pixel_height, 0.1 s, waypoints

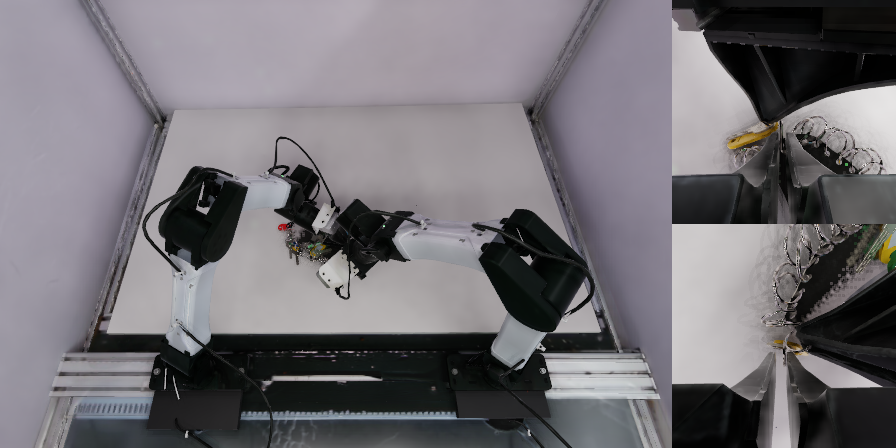R 36 811 387, -32 92 22, -64 -38 67, 3. L 9 811 400, 86 30 -41, -47 16 -87, 2. Camera 853, -3 87 49, 100 3 0

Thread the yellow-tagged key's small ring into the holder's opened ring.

R361249043500501500497 L349244039501500499498
